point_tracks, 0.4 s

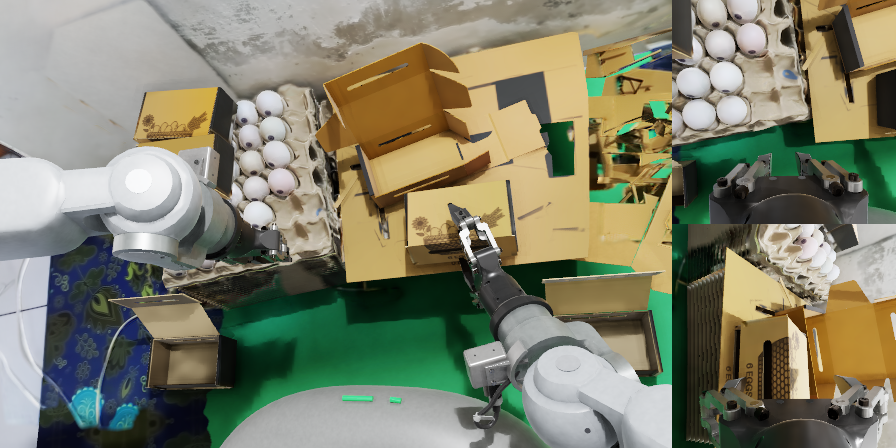R 166 13 803, -22 -54 81, -28 -77 -58, 97. L -80 50 820, 32 25 91, 95 -9 -31, 26. Camera 1006, -32 -33 -89
0: (495.0, 287.4, 0.705)
1: (462.6, 263.8, 0.837)
2: (449.2, 199.7, 0.769)
10: (239.0, 239.9, 0.710)
11: (294.4, 258.1, 0.813)
12: (264.5, 260.3, 0.827)

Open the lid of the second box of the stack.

0: (494.0, 276.7, 0.698)
1: (461.5, 254.0, 0.830)
2: (448.2, 188.7, 0.761)
10: (238.9, 239.9, 0.710)
11: (294.2, 258.1, 0.813)
12: (264.6, 260.4, 0.827)
